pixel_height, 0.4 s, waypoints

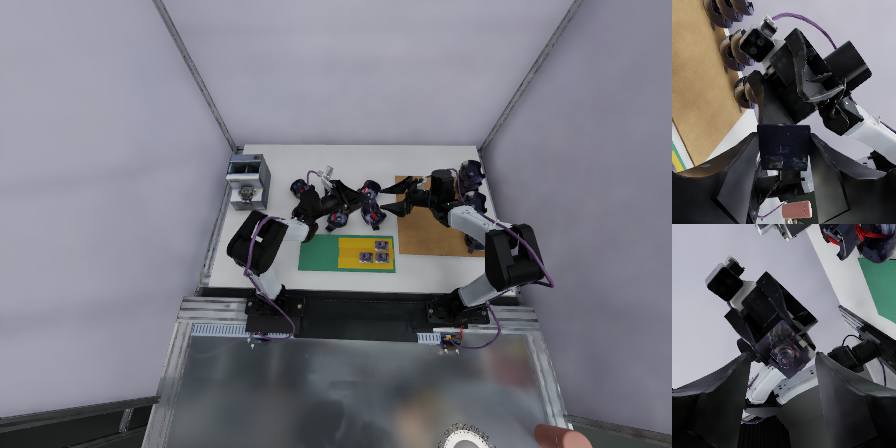R 135 764 503, -88 30 37, 8 86 -51, 53. L 69 759 499, 89 -4 45, 7 -97 -23, 40. Camera 966, -3 88 47, 100 3 0

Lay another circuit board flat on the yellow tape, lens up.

R379200206501494501501 L365199208501500500489
